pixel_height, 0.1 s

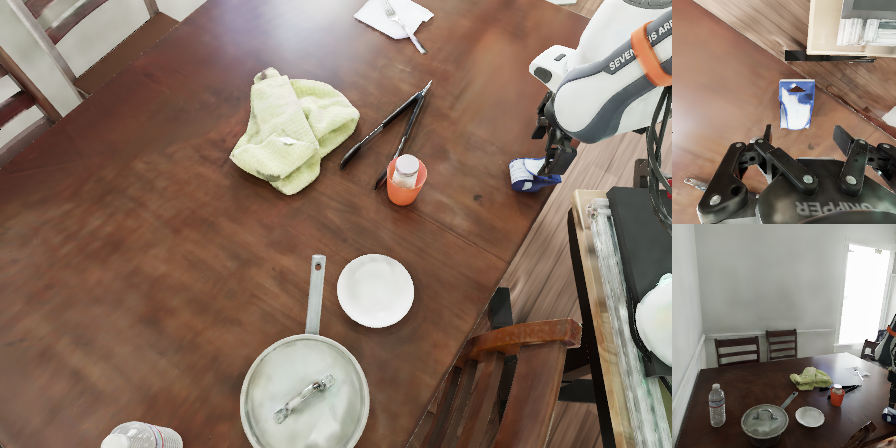R 388 729 521, 0 100 0, -6 0 -100, 85. Camera 825, 0 89 46, 100 0 0

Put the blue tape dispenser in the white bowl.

R539157087500499500499
